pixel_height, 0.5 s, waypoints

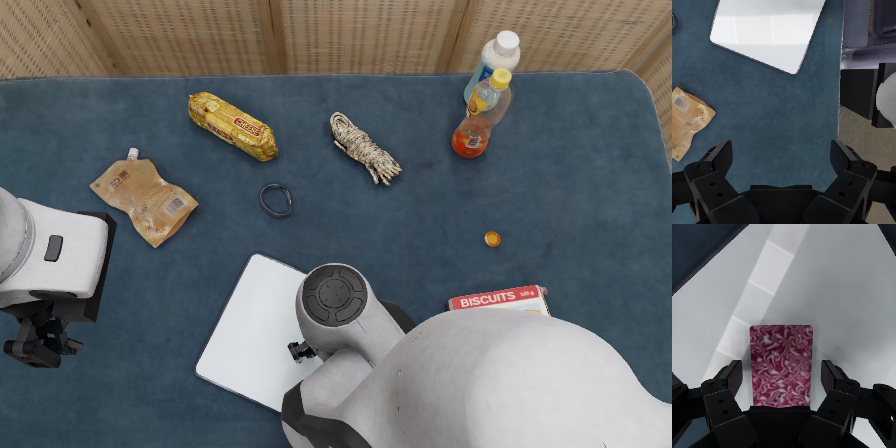R 5 847 119, 0 100 0, -88 0 -48, 70. L -273 559 117, -2 100 -3, -3 -3 -100, 85. Camera 872, 1 93 36, 100 -1 0

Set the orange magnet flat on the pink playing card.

R352323076500489499500
